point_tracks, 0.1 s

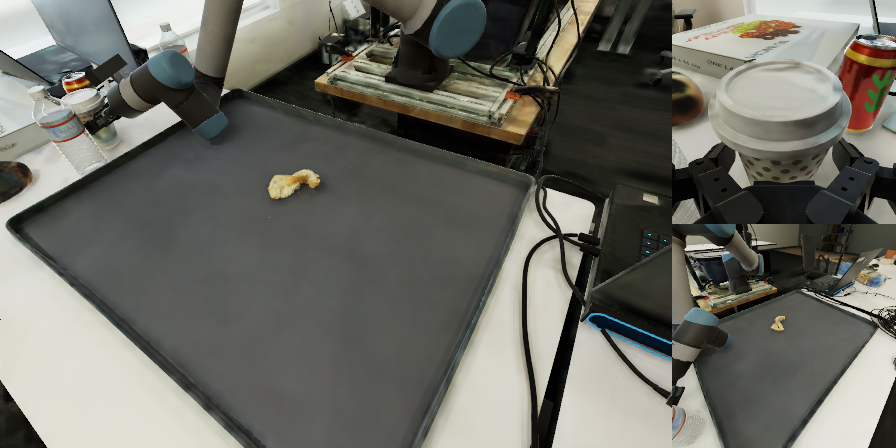R -571 -248 821, -86 23 45, 16 -73 67, 85. Camera 454, -7 -68 -73
0: (126.8, 101.0, 0.767)
1: (83.1, 132.5, 0.786)
2: (110.6, 109.5, 0.856)

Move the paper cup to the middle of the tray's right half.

0: (124.5, 100.2, 0.766)
1: (81.9, 130.9, 0.787)
2: (107.4, 109.6, 0.852)
